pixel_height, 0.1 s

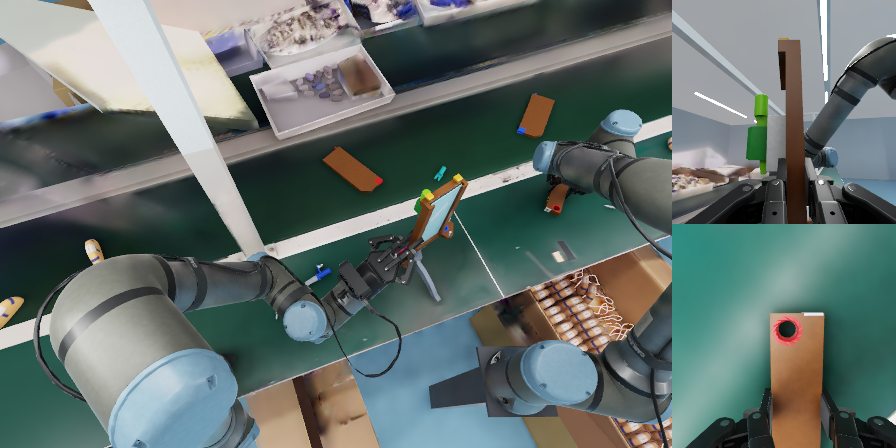R 675 994 627, 0 100 0, -88 0 48, 44. L 159 742 350, 74 -42 52, 57 -1 -82, 18. Camera 1008, -2 89 46, 100 2 0

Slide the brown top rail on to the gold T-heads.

R560191018500500500460 L415239267500500500482
